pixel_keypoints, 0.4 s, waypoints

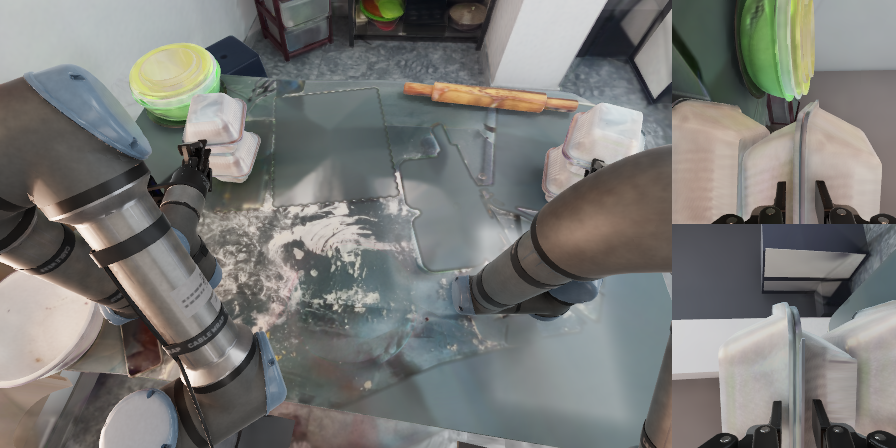R 542 -115 739, 50 -69 52, 0 60 80, 24. L -313 -179 831, -3 -75 66, -7 -66 -75, 23. Camera 781, -6 -50 -86

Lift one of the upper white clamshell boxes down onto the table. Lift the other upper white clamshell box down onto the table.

R749475501760413514753423488 L357435507367380517371390496
